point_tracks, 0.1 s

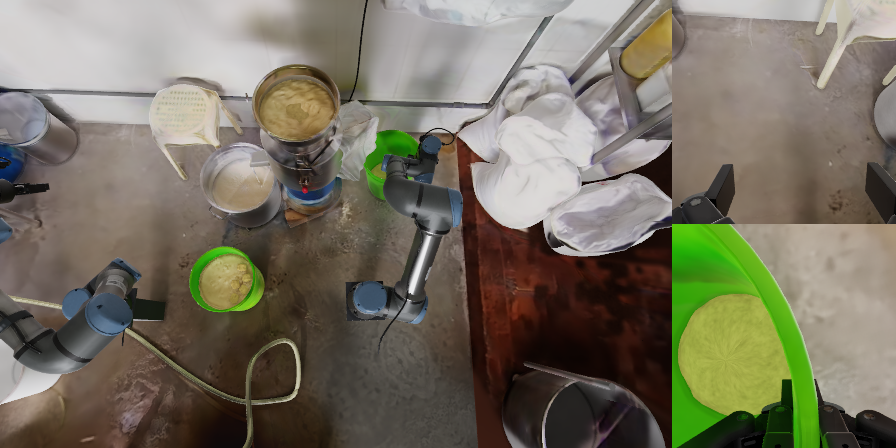R 403 -291 1714, 3 10 99, 95 32 -6, 11. L -1005 -123 1152, -3 -20 98, 100 -5 2, 88. Camera 1772, 1 -28 -96
0: (422.4, 158.3, 1.595)
1: (414.2, 164.3, 1.715)
2: (420.2, 166.3, 1.713)
10: (1.6, 191.1, 1.035)
11: (50.9, 186.3, 1.154)
12: (18.0, 187.8, 1.151)

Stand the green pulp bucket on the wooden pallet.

0: (424.2, 157.1, 1.587)
1: (417.0, 163.3, 1.707)
2: (420.9, 164.5, 1.706)
